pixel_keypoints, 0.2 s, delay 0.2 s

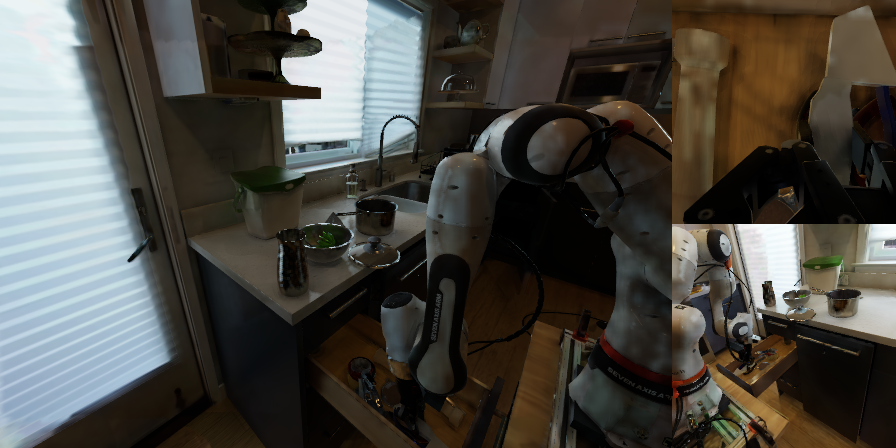R 202 495 670, 19 96 22, -66 29 -69, 32. Camera 443, 1 -93 -38

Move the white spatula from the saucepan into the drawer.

R570738511581783514570812503
